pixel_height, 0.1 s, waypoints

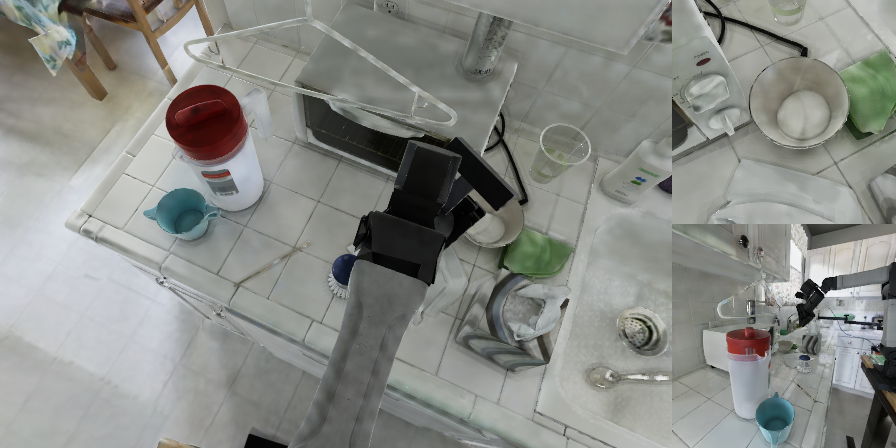R 135 586 245, 52 72 46, 61 6 -79, 21. Camera 800, -1 91 41, 100 1 0

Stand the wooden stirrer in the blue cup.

R343245170481507528499
